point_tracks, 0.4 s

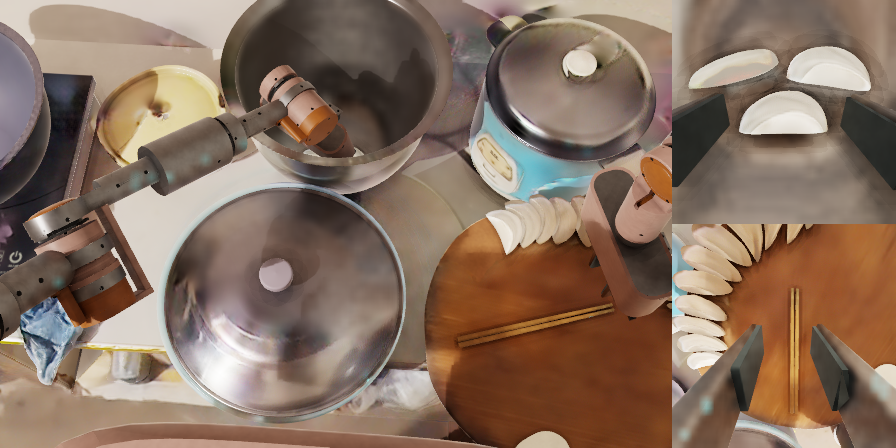R 332 63 855, 17 36 92, 22 89 -39, 32. L -20 -125 1164, 18 18 97, 79 56 -26, 73. Camera 1066, 0 -40 -91
0: (626.1, 242.7, 0.745)
1: (598.0, 256.2, 0.866)
2: (613.7, 295.3, 0.845)
10: (308.4, 126.8, 1.049)
11: (346.2, 164.3, 1.153)
12: (302.8, 135.0, 1.176)

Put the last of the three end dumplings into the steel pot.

0: (623.9, 244.6, 0.746)
1: (596.1, 257.9, 0.866)
2: (611.8, 296.7, 0.846)
10: (315.2, 101.5, 1.004)
11: (357.2, 140.2, 1.108)
12: (308.8, 109.5, 1.132)
